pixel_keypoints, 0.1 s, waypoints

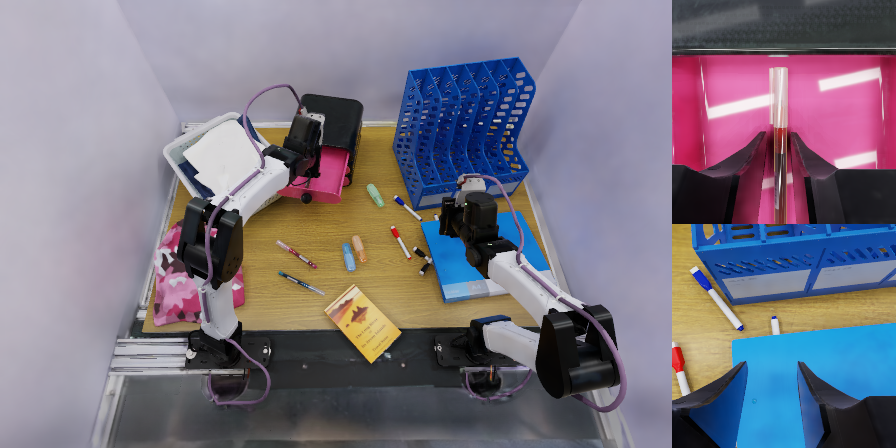R 303 -20 981, -4 -47 88, 100 -6 1, 40. L -69 -156 1018, 14 -26 95, 98 16 -10, 20. Camera 962, 0 -49 -87

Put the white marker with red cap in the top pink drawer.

R629523500603490500623488500 L461423472479415475464412475
